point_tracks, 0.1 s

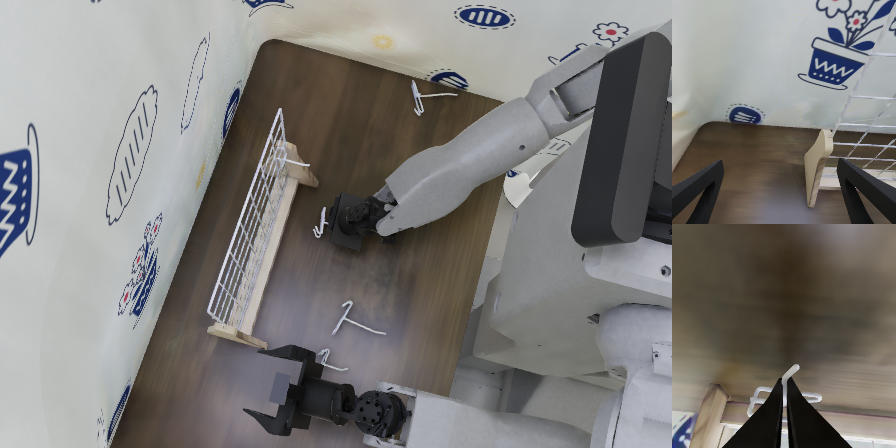R -7 2 1456, -40 7 91, -23 96 -17, 3. L -124 252 1127, -89 -13 43, 24 -94 22, 89. Camera 1431, 0 -25 -97
0: (357.6, 220.4, 1.346)
1: (334.1, 219.3, 1.458)
2: (331.5, 230.1, 1.454)
10: (325.2, 399.9, 1.075)
11: (267.3, 348.4, 1.139)
12: (248.9, 416.7, 1.115)

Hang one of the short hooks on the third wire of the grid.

0: (358.6, 211.7, 1.334)
1: (337.3, 208.0, 1.447)
2: (333.8, 217.0, 1.444)
10: (324.5, 399.3, 1.074)
11: (266.6, 347.7, 1.137)
12: (248.1, 416.0, 1.113)
